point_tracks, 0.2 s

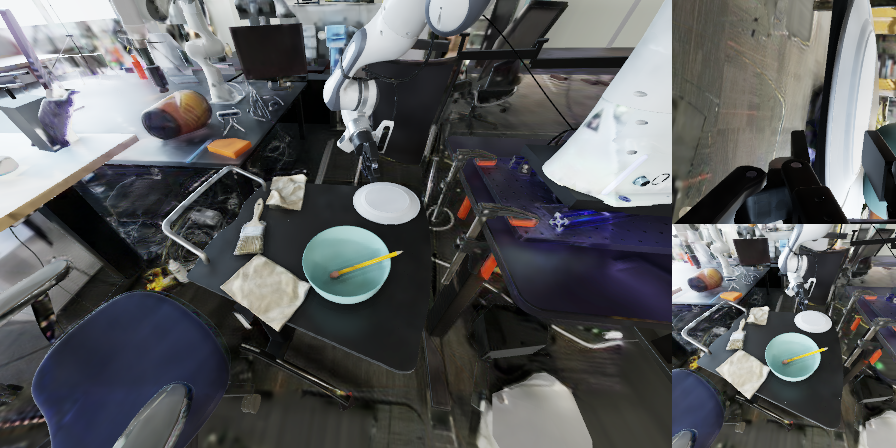R 127 -154 762, 22 90 -38, 6 -40 -92, 34. Camera 437, -2 -71 -70
0: (365.3, 147.8, 0.807)
1: (373.3, 181.3, 0.787)
2: (376.8, 171.6, 0.737)

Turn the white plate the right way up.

0: (366.9, 150.9, 0.793)
1: (374.2, 185.5, 0.775)
2: (378.0, 176.1, 0.725)
